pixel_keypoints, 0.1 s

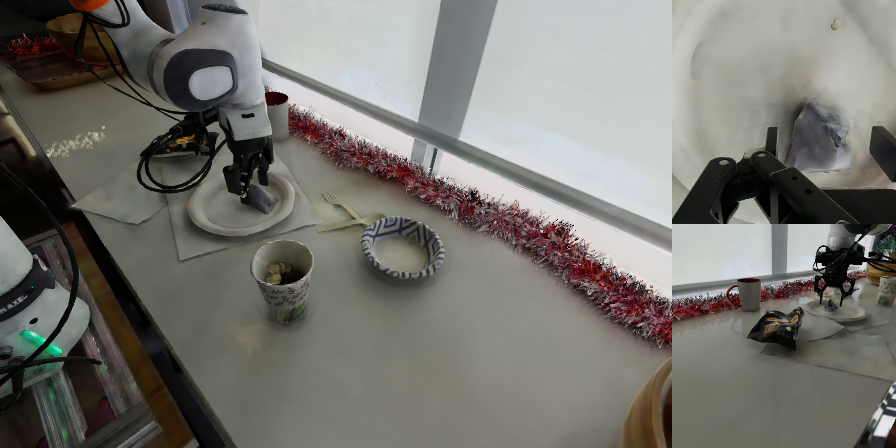R -174 -69 754, -2 74 67, 36 -62 70, 70. Camera 494, 3 -74 -68

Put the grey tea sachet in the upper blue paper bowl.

R415385513412475515431443508
